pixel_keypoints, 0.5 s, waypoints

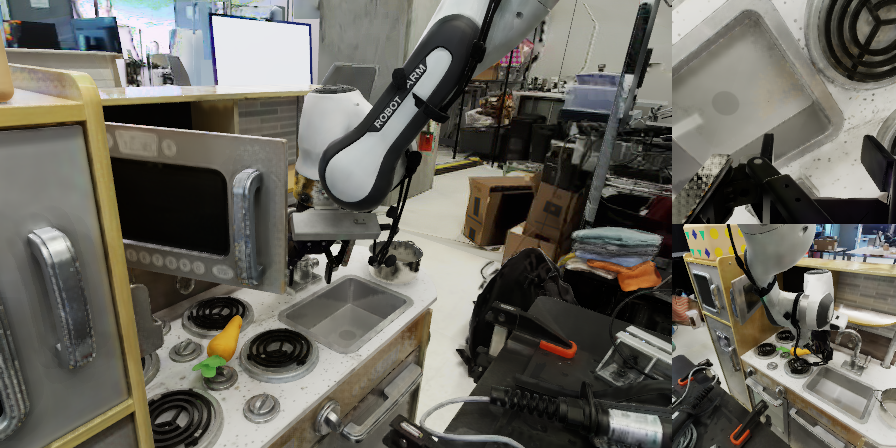R -50 102 776, -13 87 48, -96 1 -29, 67. Camera 476, 4 -93 -36

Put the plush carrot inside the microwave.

R425505406447592423392592420
